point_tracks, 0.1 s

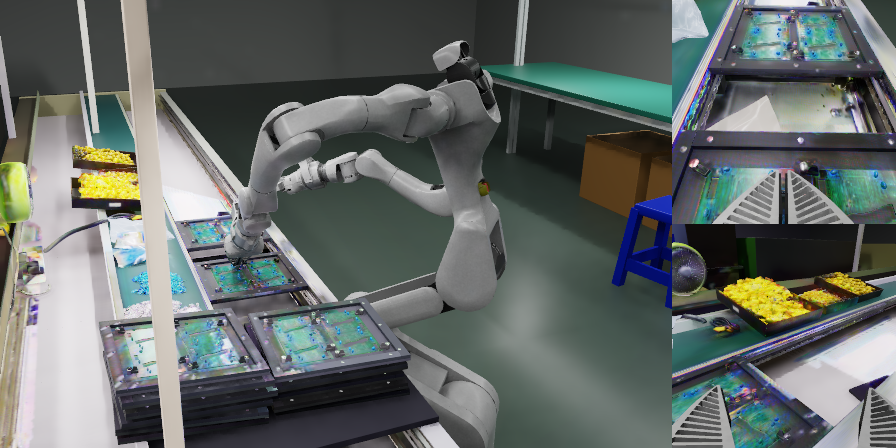R -247 -117 2354, -86 18 47, 40 -33 86, 118. L -281 105 2026, -25 41 88, 94 -12 32, 3. Base. Camera 806, 0 -94 -34
0: (291.6, 181.0, 2.297)
1: (250.7, 194.8, 2.295)
2: (271.1, 182.7, 2.413)
10: (242.7, 245.0, 1.920)
11: (241.0, 260.6, 2.030)
12: (232.9, 261.7, 2.022)
base: (0.000, 0.000, 0.000)

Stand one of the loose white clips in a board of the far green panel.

0: (291.6, 181.0, 2.297)
1: (250.8, 194.8, 2.295)
2: (271.1, 182.6, 2.413)
10: (243.1, 245.5, 1.921)
11: (240.8, 261.1, 2.030)
12: (233.9, 262.1, 2.023)
